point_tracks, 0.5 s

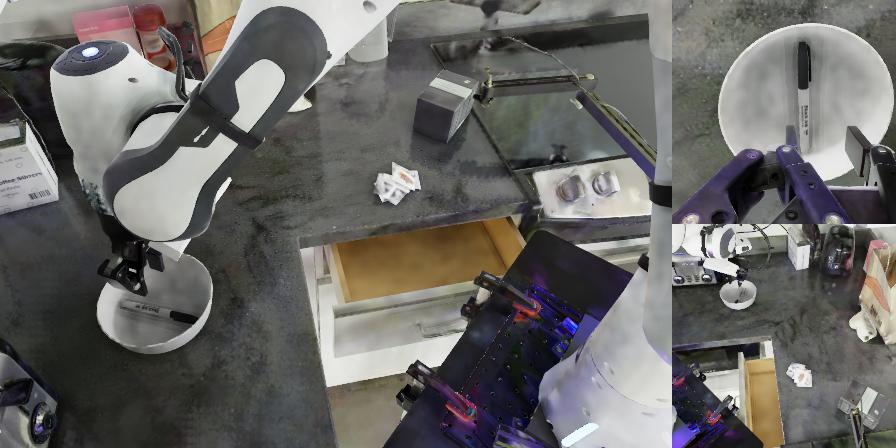R -267 75 722, -10 68 73, -29 68 -67, 42. Camera 715, 0 -66 -75
0: (132.3, 218.9, 0.634)
1: (159.6, 260.5, 0.743)
2: (136.3, 293.4, 0.701)

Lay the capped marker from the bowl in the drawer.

0: (137.7, 249.1, 0.677)
1: (168.1, 282.4, 0.787)
2: (149.0, 316.1, 0.747)
